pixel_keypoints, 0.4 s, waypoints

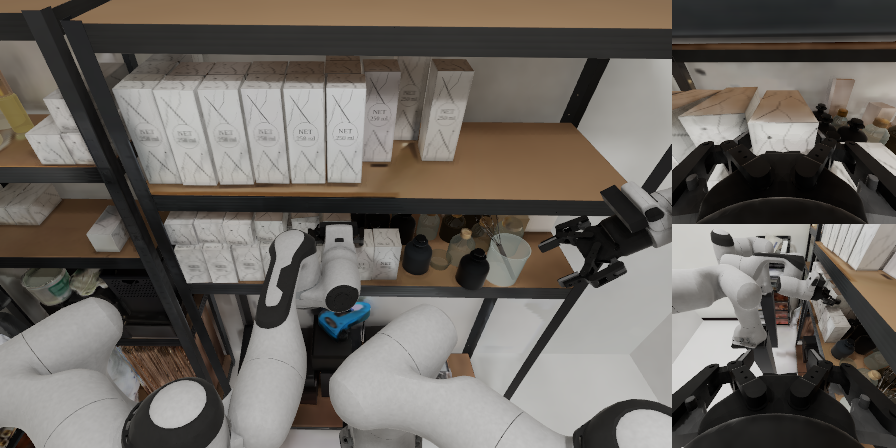R 424 79 740, -77 48 42, 1 -66 76, 85. L 2 2 1072, -3 -47 88, 100 -2 3, 84. Camera 869, 0 -75 -66

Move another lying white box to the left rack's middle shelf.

R780518500727591500704532500 L501534486513502488487502488
